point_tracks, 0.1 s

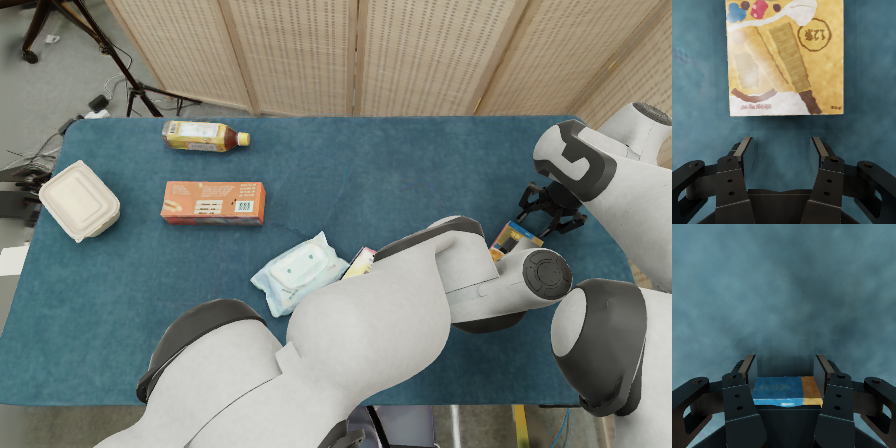R 462 -1 889, -17 55 82, 76 60 -24, 47. L 323 147 831, 11 24 96, 76 60 -24, 47. Camera 852, 0 -37 -93
0: (568.3, 191.9, 0.790)
1: (521.3, 215.2, 0.897)
2: (546.9, 232.3, 0.880)
10: (500.9, 286.9, 0.716)
11: (497.4, 301.4, 0.823)
12: (471.1, 281.7, 0.839)

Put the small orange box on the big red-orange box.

0: (564.9, 196.4, 0.788)
1: (518.3, 219.1, 0.895)
2: (543.9, 236.4, 0.878)
10: (504.2, 282.6, 0.720)
11: (500.1, 298.0, 0.827)
12: (473.9, 278.4, 0.843)
